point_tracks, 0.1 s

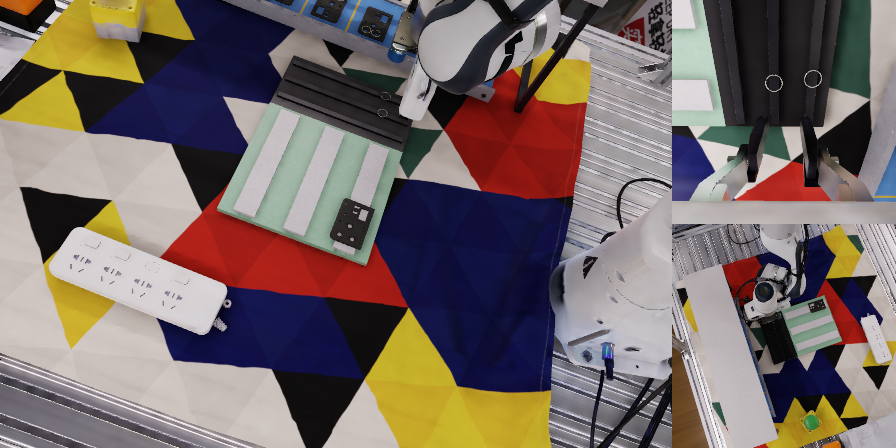R 118 -197 924, -18 45 87, 29 -82 49, 28. Camera 743, 18 -45 -87
0: (432.3, 51.4, 0.820)
1: (404.7, 114.6, 0.913)
2: (411.4, 93.7, 0.936)

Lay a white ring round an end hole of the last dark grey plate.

0: (432.6, 50.7, 0.819)
1: (404.8, 113.8, 0.912)
2: (411.5, 93.3, 0.935)
